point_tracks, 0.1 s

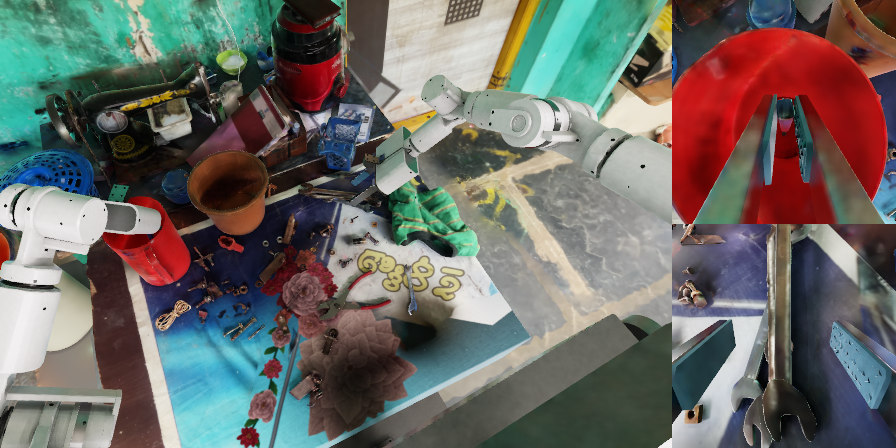R 50 -84 1053, -67 49 57, 7 -72 69, 67. L -389 -8 834, 1 4 100, 99 12 -2, 11. Camera 893, 0 -51 -86
0: (390.8, 163.7, 0.985)
1: (355.2, 202.4, 1.023)
2: (356.3, 179.6, 1.083)
10: (108.2, 216.3, 0.714)
11: (149.4, 220.7, 0.833)
12: (134.1, 218.9, 0.834)

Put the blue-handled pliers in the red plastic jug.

0: (390.9, 163.9, 0.986)
1: (355.2, 202.6, 1.023)
2: (356.1, 179.7, 1.084)
10: (114.6, 226.8, 0.737)
11: (151.0, 229.4, 0.857)
12: (141.4, 228.2, 0.857)
